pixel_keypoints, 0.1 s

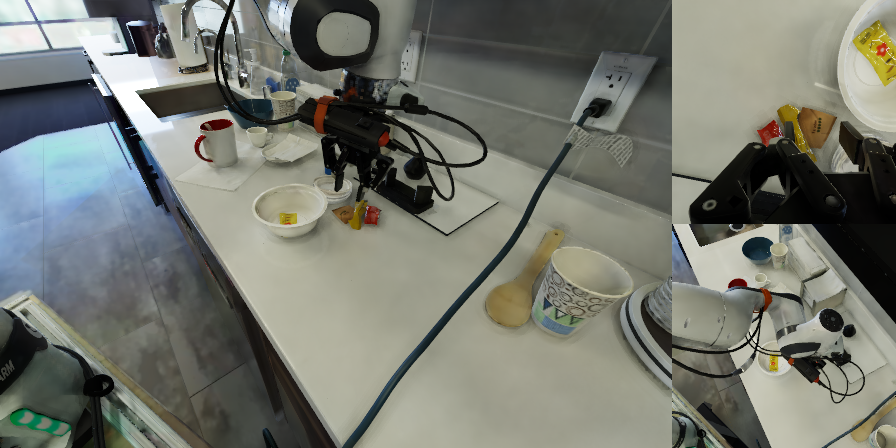R 26 -65 585, -12 76 64, -83 -43 35, 43. Camera 404, -1 -78 -63

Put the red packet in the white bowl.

R534367526541472492511433556
